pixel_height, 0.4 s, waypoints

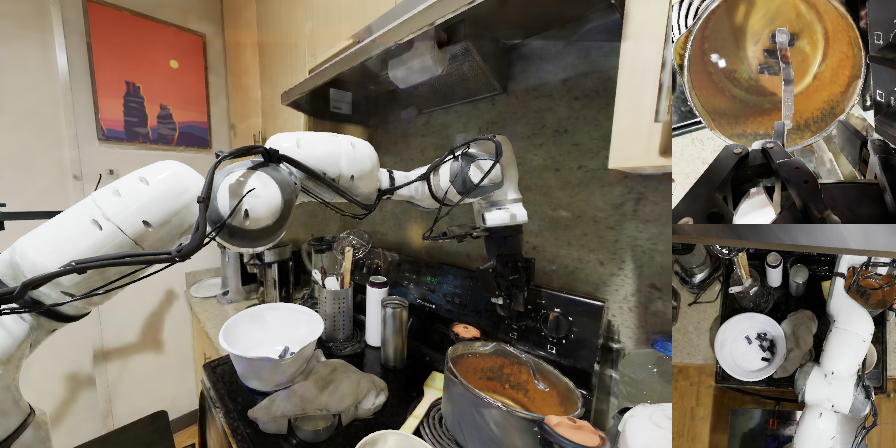R 351 240 518, 8 98 -15, 93 -2 38, 40. Camera 502, 0 13 99, 100 1 0

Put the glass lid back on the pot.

R511311259496503501499
